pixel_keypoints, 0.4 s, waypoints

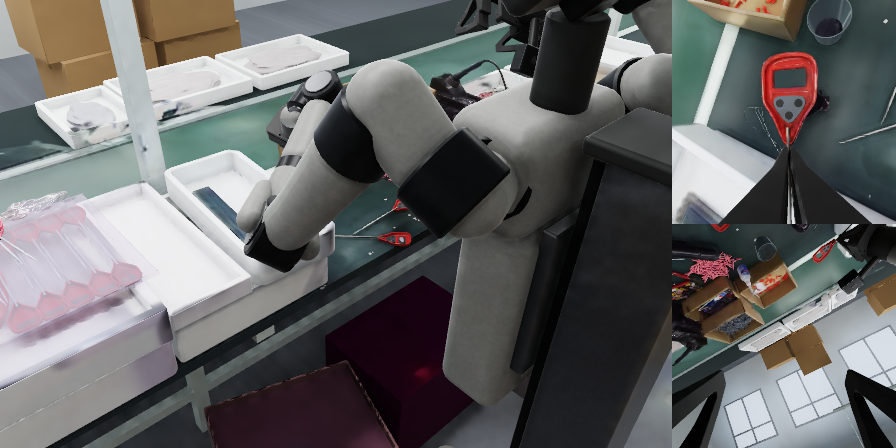R 242 -311 954, -52 19 83, -85 -15 -50, 89. L -73 -143 1154, 0 40 92, 87 46 -20, 2. Camera 726, 0 -82 -57

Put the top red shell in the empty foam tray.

R703167500667236499621207501 L397368454397422457389419451
